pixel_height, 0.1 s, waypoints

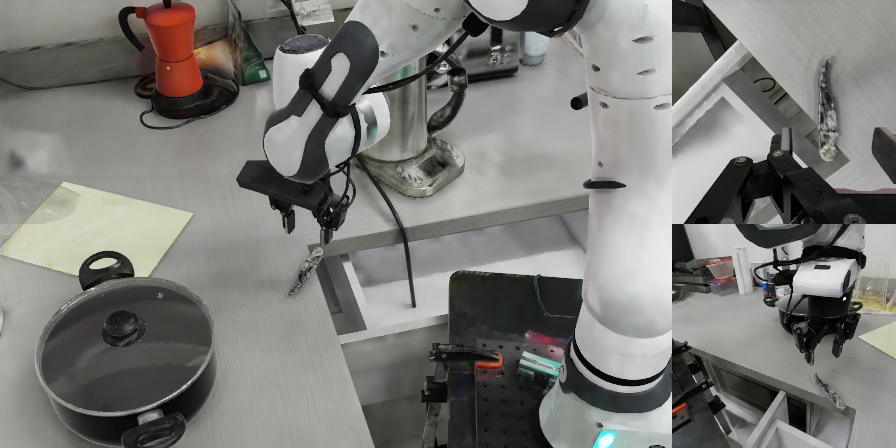R -45 881 953, -1 100 -2, -88 0 47, 60. Camera 991, 0 67 74, 100 0 0

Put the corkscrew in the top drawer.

R305228100502495499499
